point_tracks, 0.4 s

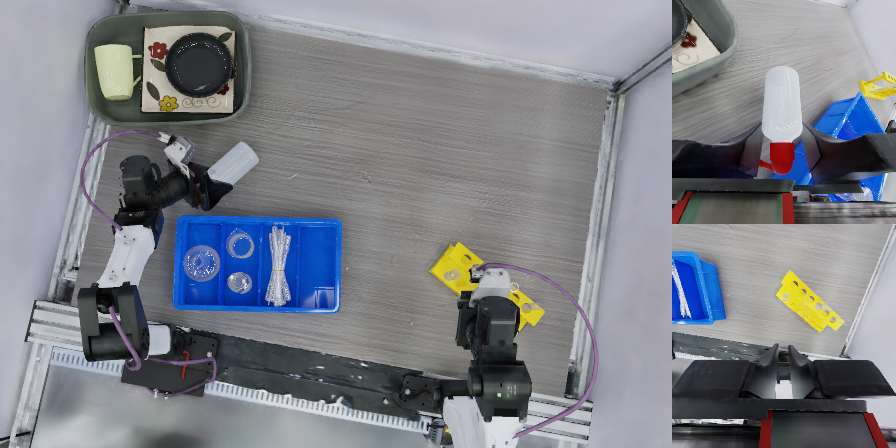R 243 167 1246, 0 -42 91, 100 2 1, 16. L -250 -98 1457, 74 -46 49, 67 53 -51, 56. Camera 1526, 1 -12 -99
0: (482.5, 354.9, 1.138)
1: (459.8, 315.4, 1.246)
2: (479.5, 315.7, 1.247)
10: (169.8, 203.4, 1.398)
11: (228.9, 187.1, 1.437)
12: (207.8, 169.1, 1.476)

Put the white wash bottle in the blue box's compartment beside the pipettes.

0: (482.5, 354.9, 1.138)
1: (459.7, 315.5, 1.246)
2: (479.5, 315.8, 1.247)
10: (183.8, 212.0, 1.321)
11: (233.0, 188.6, 1.394)
12: (220.7, 186.5, 1.414)
